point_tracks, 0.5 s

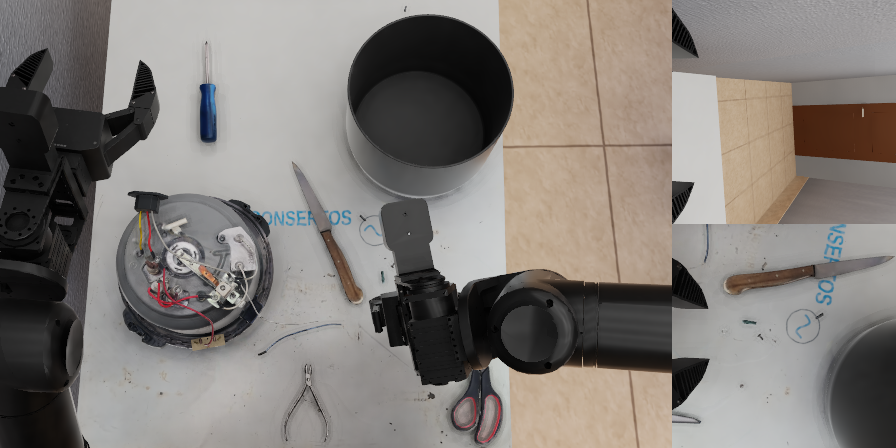R 86 96 947, -5 -1 100, 98 -21 5, 40. L -248 -180 804, 11 -86 51, 99 12 0, 94. Camera 1018, 0 -24 -97
0: (420.8, 313.5, 0.827)
1: (381.3, 306.6, 0.946)
2: (428.8, 296.2, 0.949)
10: (67.6, 144.9, 0.743)
11: (154.1, 59.9, 0.804)
12: (46.2, 46.5, 0.804)

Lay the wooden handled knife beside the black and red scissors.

0: (349.4, 244.9, 0.850)
1: (318.7, 250.3, 0.967)
2: (357.2, 234.2, 0.972)
